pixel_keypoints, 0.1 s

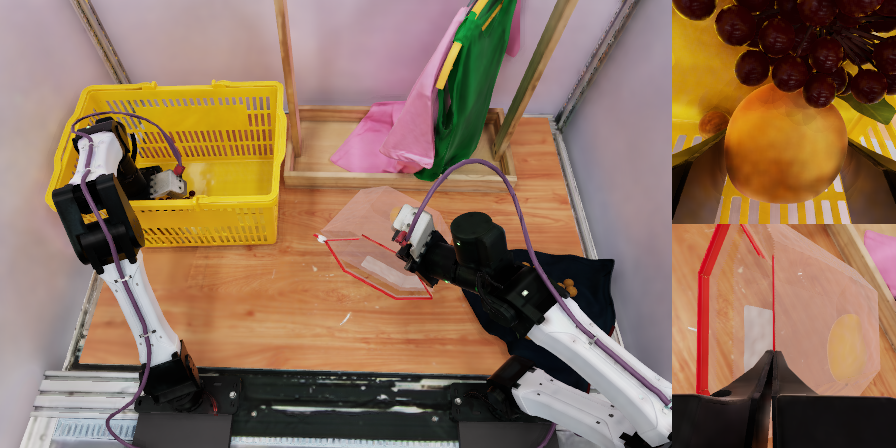R 116 53 834, -69 -23 69, 49 -85 21, 1. L -476 -29 1096, 3 52 85, 17 84 -52, 80. Camera 971, -1 -51 -86

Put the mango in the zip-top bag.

R623575500563550501566539499 L273412456297483467297437458
